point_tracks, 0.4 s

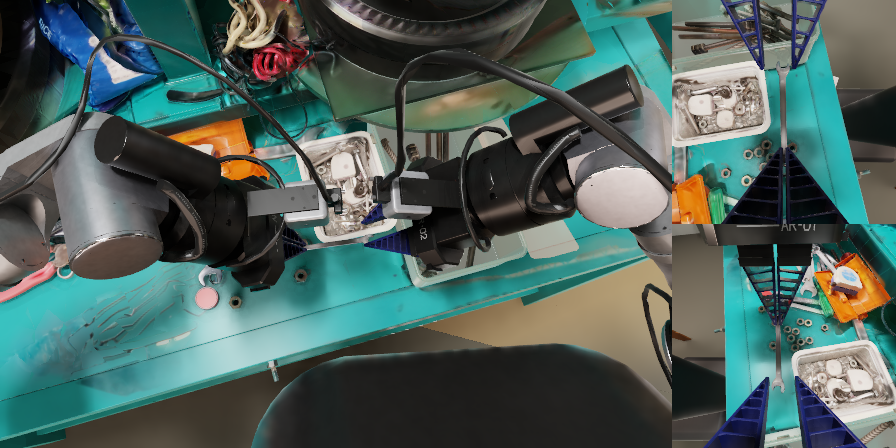R 41 10 629, -74 26 62, -11 -96 27, 27. L -44 28 645, 54 19 82, 11 95 -29, 5. Camera 752, 0 -28 -96
0: (458.4, 203.9, 0.554)
1: (372.4, 251.2, 0.622)
2: (367.6, 213.7, 0.635)
10: (232.4, 229.3, 0.546)
11: (301.4, 256.5, 0.641)
12: (299.6, 236.8, 0.649)

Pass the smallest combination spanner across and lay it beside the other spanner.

0: (434.9, 211.5, 0.570)
1: (352.1, 247.0, 0.641)
2: (350.1, 231.3, 0.646)
10: (232.4, 229.3, 0.546)
11: (301.3, 254.4, 0.642)
12: (299.8, 238.7, 0.648)
